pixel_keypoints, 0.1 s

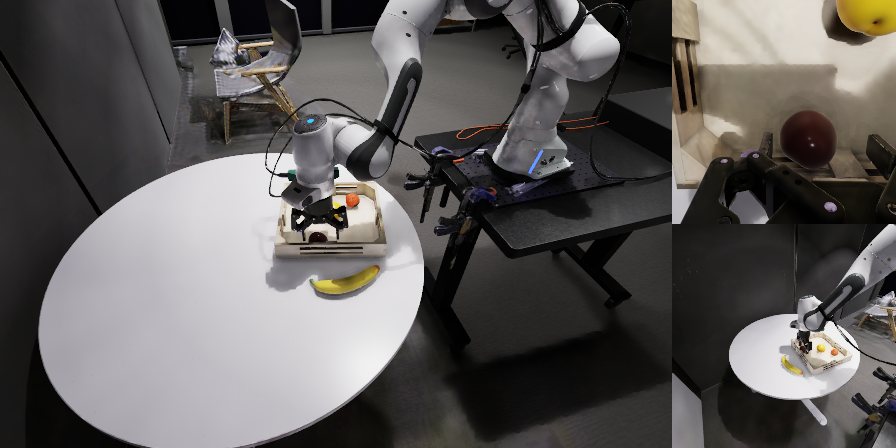R -41 39 930, 4 73 69, 100 -5 0, 84. Camera 701, 0 -73 -68

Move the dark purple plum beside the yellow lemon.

R480479507462528505502527507
